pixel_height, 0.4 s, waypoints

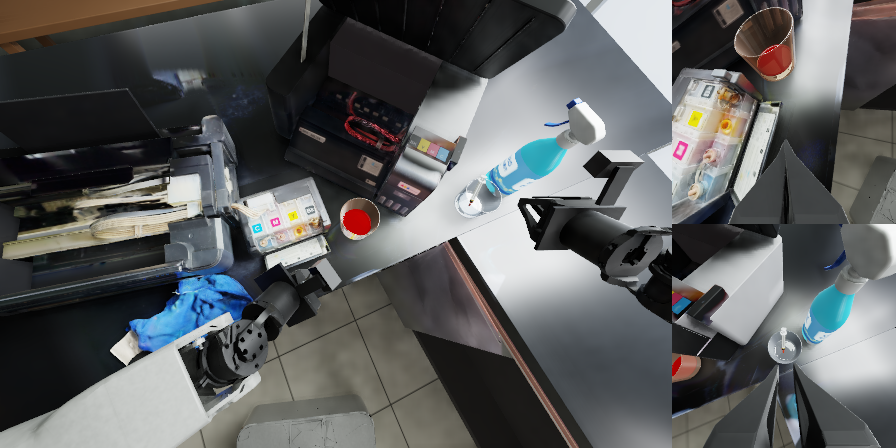R 356 374 155, -4 72 70, 100 0 5, 18. L -12 508 56, 40 73 55, 59 25 -77, 0. Base. Camera 535, 8 96 29, 100 -8 0

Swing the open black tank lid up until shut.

R530204160500500500501 L308270027501501500501 B500500500
